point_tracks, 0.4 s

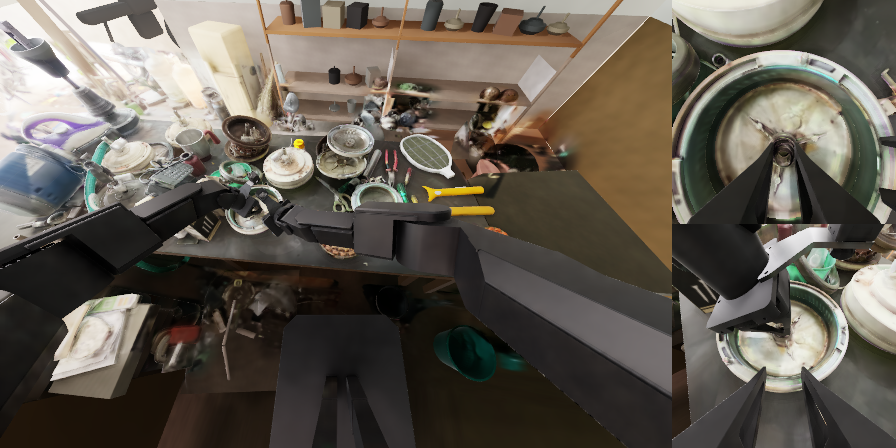R -218 -27 634, -65 -10 76, 58 -70 41, 40. L -288 -57 684, 25 16 96, 81 51 -30, 23. Base. Camera 600, 0 -50 -86
0: (287.4, 218.7, 0.543)
1: (264.8, 222.2, 0.622)
2: (277.6, 210.1, 0.646)
10: (231.1, 198.9, 0.569)
11: (261.0, 211.3, 0.678)
12: (252.9, 205.5, 0.690)
base: (0.000, 0.000, 0.000)

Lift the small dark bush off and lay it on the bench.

0: (289.1, 220.6, 0.549)
1: (267.1, 224.2, 0.629)
2: (279.9, 212.1, 0.653)
10: (231.1, 197.6, 0.558)
11: (260.7, 210.9, 0.666)
12: (253.8, 205.9, 0.677)
